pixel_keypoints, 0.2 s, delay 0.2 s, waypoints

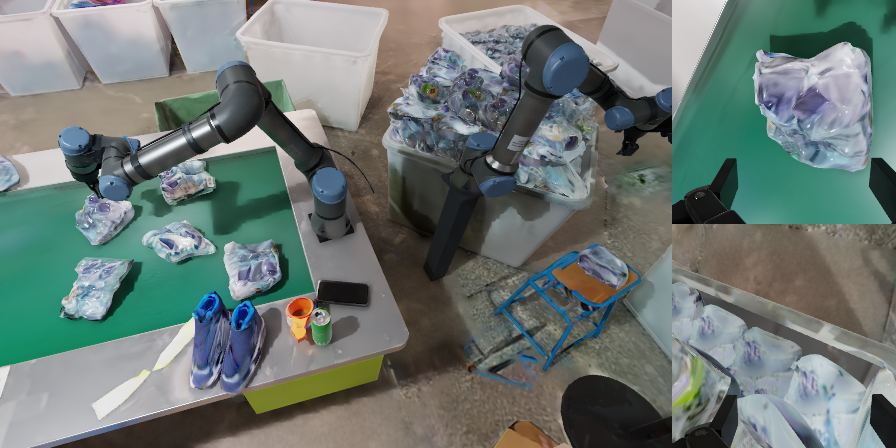R 1087 -312 1449, 19 24 95, -8 97 -22, 87. L -828 -124 1268, -41 33 85, 72 69 8, 87. Camera 1112, 0 -63 -77

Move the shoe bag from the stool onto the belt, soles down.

R801443481792439476783477486 L251420500269463500243428500
